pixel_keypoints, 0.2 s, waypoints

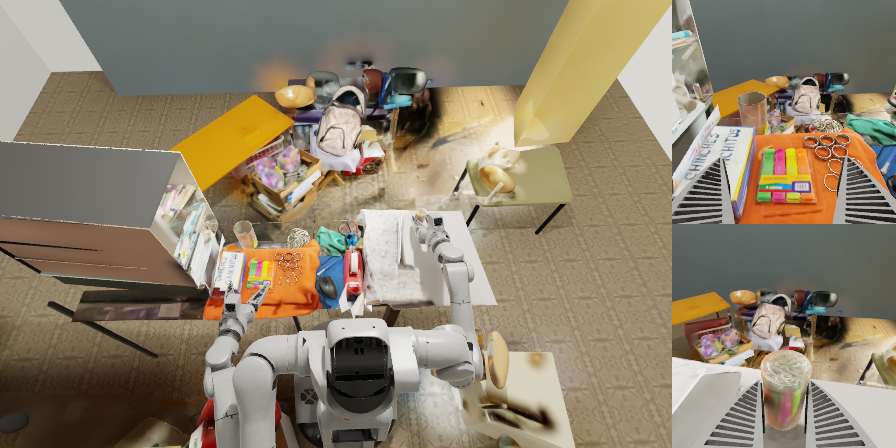R 342 -25 1515, -12 -44 89, 99 -13 7, 46. L -312 219 1332, 5 -51 86, 100 4 -3, 119. Camera 1441, -1 -52 -86

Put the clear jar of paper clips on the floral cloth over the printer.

R592515514576497514589494513 L405626500432592500396590500
